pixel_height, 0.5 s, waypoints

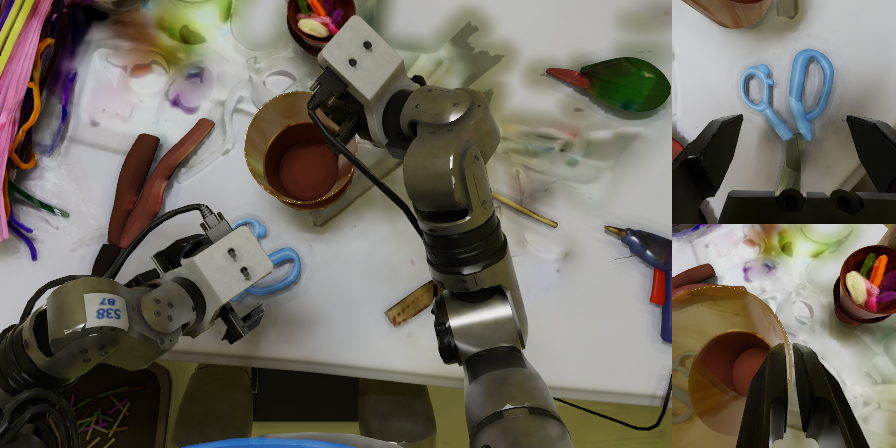R 27 584 200, -59 72 36, 61 11 79, 6. L -70 648 29, 36 89 28, 57 2 -82, 79. Camera 704, 6 99 13, 100 -6 0

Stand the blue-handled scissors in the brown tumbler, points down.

R330106117500500499494 L236276052500500500499
